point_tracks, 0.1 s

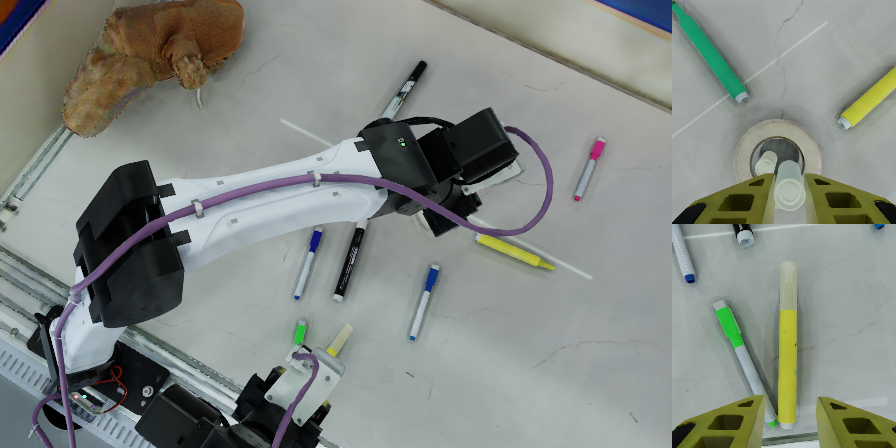R -42 211 647, 30 -13 94, 81 56 -17, 26. L 163 -38 699, 44 5 90, 42 87 -26, 13. Camera 758, 0 -28 -96
0: (261.6, 440.5, 0.533)
1: (288.3, 378.6, 0.651)
2: (317.5, 401.3, 0.643)
10: (431.4, 185.5, 0.591)
11: (460.9, 206.5, 0.695)
12: (449.3, 185.7, 0.703)

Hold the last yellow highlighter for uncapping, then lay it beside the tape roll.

0: (261.7, 434.3, 0.540)
1: (286.4, 372.5, 0.657)
2: (314.9, 394.1, 0.651)
10: (430.8, 187.2, 0.597)
11: (456.8, 204.5, 0.703)
12: (449.9, 192.1, 0.708)
